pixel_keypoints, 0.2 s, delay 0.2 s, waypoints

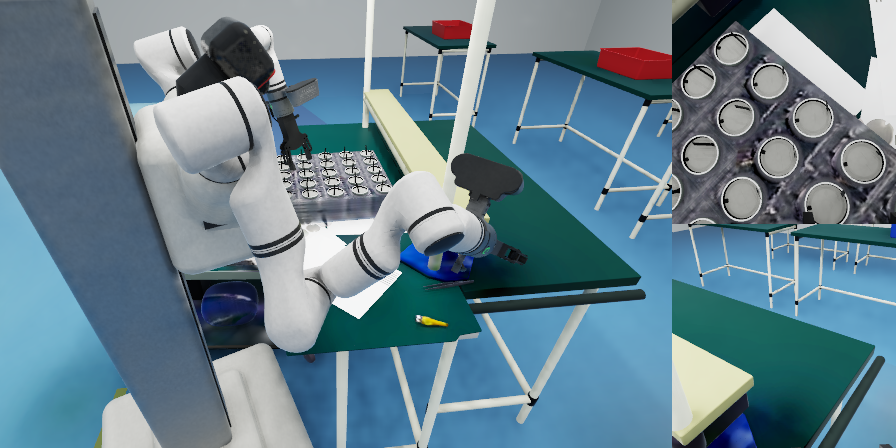R 295 44 673, 59 15 79, 69 41 -59, 62. L -103 -183 1074, 26 83 50, -63 54 -56, 62. Camera 629, 0 -82 -58

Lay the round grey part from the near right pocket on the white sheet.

L448354480443423489467409483
